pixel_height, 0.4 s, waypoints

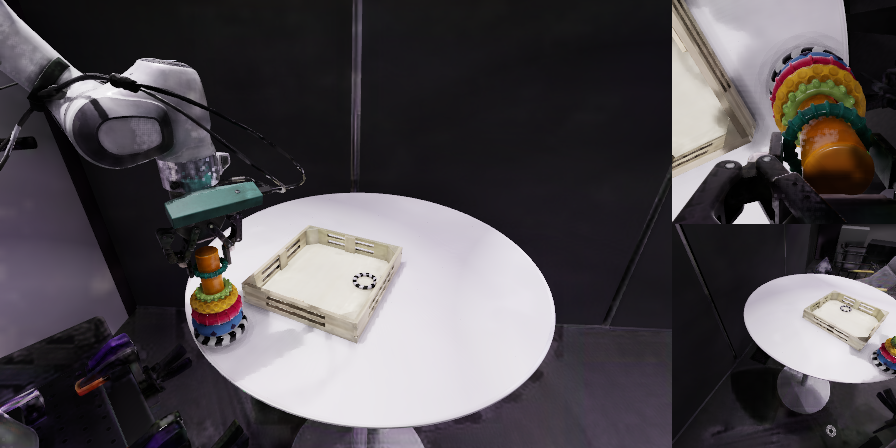R -238 371 515, -2 100 1, -80 -1 -60, 66. Camera 528, 0 48 88, 100 1 0

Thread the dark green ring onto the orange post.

R211277136498501499514
